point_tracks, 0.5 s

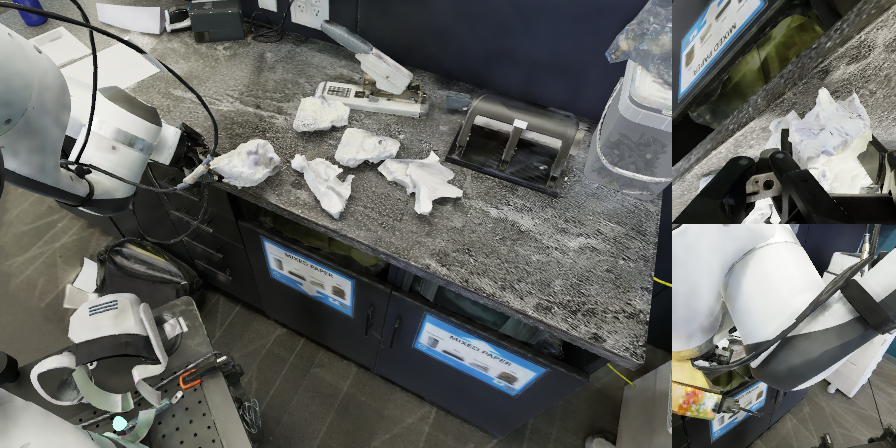R -250 -120 910, 49 19 85, -31 -88 37, 50. Camera 758, 0 -59 -81
0: (171.4, 148.1, 0.808)
1: (221.2, 181.4, 0.897)
2: (214.5, 154.0, 0.923)

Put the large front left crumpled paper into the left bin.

0: (160.5, 177.6, 0.773)
1: (213.4, 205.9, 0.859)
2: (212.4, 193.5, 0.873)
